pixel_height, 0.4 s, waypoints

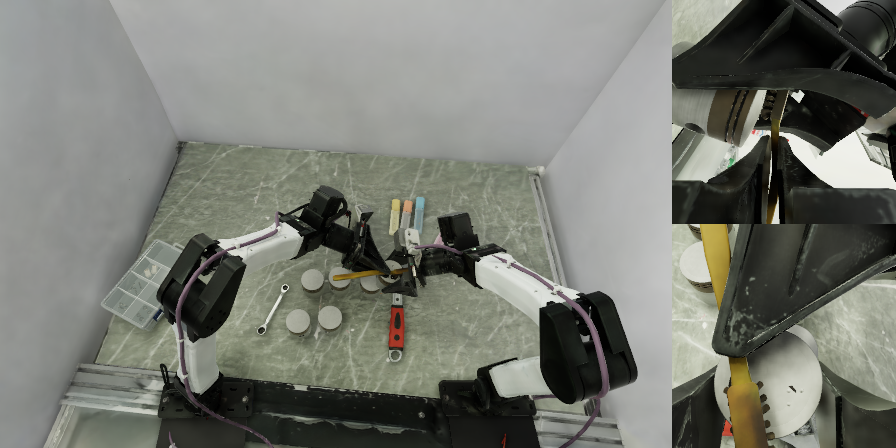R 115 793 355, -93 36 -1, -1 -1 100, 55. L 105 740 350, 92 31 -25, 36 -91 18, 6. Camera 901, 0 85 53, 100 0 0

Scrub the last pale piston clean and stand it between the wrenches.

R386277107499500500459 L381268154495497504494
